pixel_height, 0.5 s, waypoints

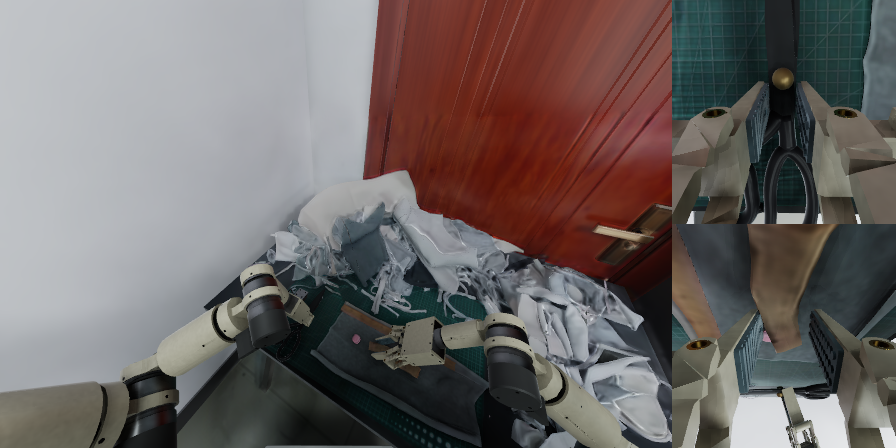R 119 631 258, -55 81 22, -39 -1 -92, 31. L -90 626 336, 15 95 27, 87 0 -49, 18. Base. Camera 674, 0 63 77, 100 -1 0

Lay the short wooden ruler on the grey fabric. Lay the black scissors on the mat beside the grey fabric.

R379349037500501500478 L305315037500500500485 B500500500
